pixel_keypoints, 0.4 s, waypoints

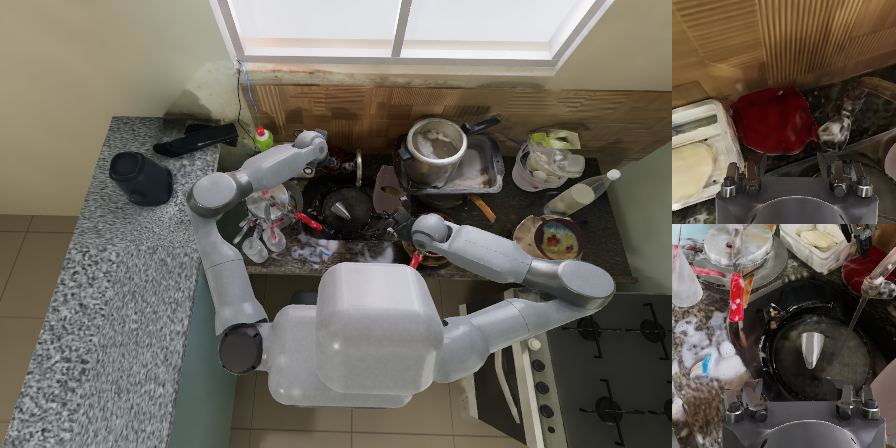R 113 2 1140, -49 -6 87, 59 -76 28, 71. L -27 -241 1245, 17 -6 98, 94 31 -15, 59. Camera 1197, -1 -35 -94

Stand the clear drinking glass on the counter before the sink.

R572512472541528470554494476 L484406500503420495483405501
